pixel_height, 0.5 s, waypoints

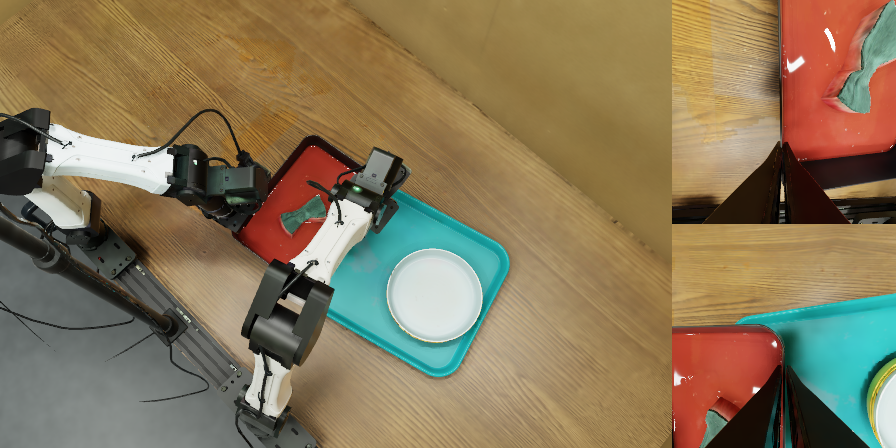R 60 1218 438, 9 93 36, 79 15 -59, 3. L -187 1209 407, 21 98 7, 80 -13 -59, 3. Camera 1301, 0 95 31, 100 0 0

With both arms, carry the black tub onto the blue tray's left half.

R401218080502491501497 L276240090501490501497
